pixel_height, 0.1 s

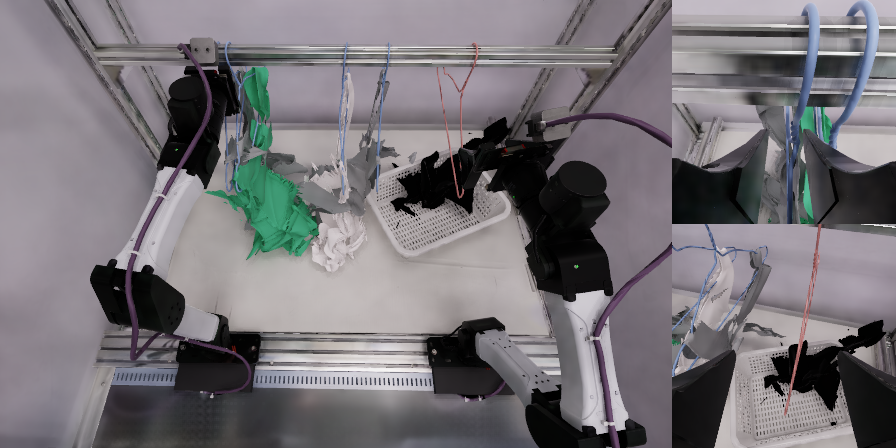R 262 499 440, -22 1 98, 98 1 22, 88. L -248 529 653, -1 1 100, 100 0 1, 31. Camera 957, -1 87 50, 100 1 0

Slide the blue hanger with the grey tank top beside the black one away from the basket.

R488148458500500500501 L224084426500500500499
